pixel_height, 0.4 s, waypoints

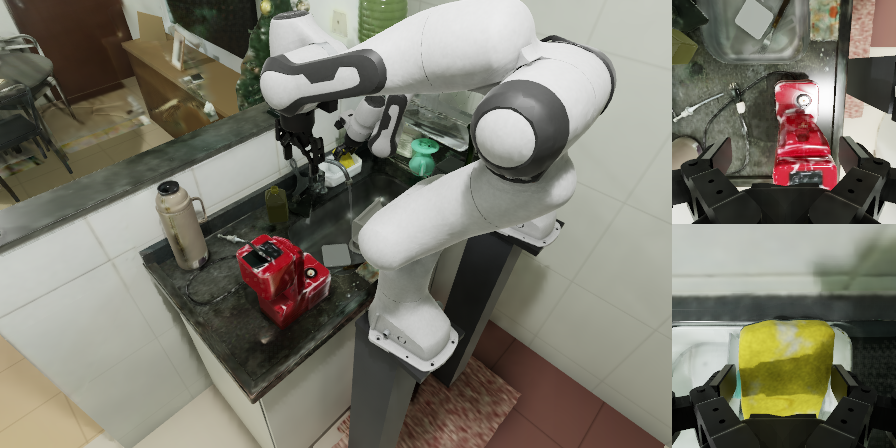R 33 935 1345, -30 90 32, 73 0 68, 76. L -84 567 779, -1 100 -1, 69 0 -72, 85. Camera 1007, 0 70 71, 100 0 0

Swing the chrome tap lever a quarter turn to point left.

R345150121480541503501 L301165440
